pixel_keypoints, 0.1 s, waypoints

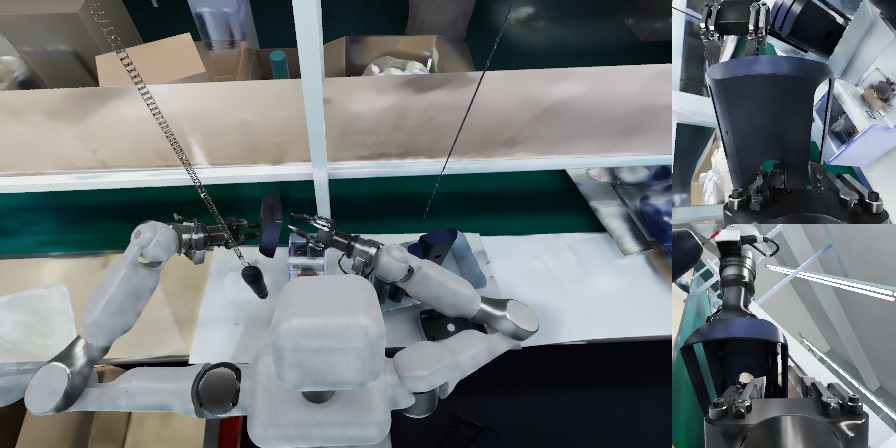R -119 -7 963, -91 -38 17, 29 -87 -40, 37. L -227 18 1036, 71 -8 70, -29 87 40, 24. Camera 1183, -2 -52 -85

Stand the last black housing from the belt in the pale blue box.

R486516495445502492449480496 L388515501425513496426504506
